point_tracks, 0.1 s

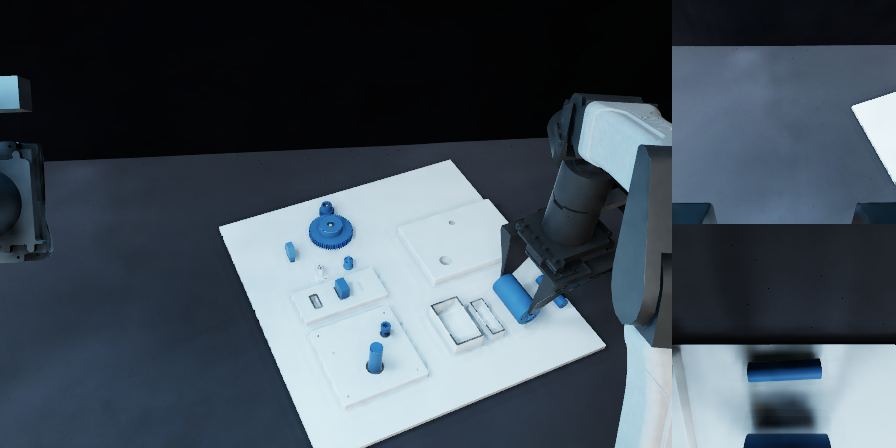R 229 80 841, -1 69 72, 40 66 -63, 55. L -290 21 646, -5 -6 100, 100 -5 5, 23. Camera 709, 1 -69 -72
0: (541.3, 221.3, 0.755)
1: (502.7, 267.1, 0.865)
2: (537.1, 310.6, 0.817)
10: (-27.3, 261.2, 0.526)
11: (56.0, 245.1, 0.647)
12: (10.2, 247.3, 0.644)

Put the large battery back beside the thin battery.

0: (542.0, 223.4, 0.755)
1: (512.1, 279.7, 0.853)
2: (528.5, 299.7, 0.831)
10: (-27.3, 261.0, 0.526)
11: (56.0, 244.9, 0.647)
12: (10.2, 247.2, 0.644)
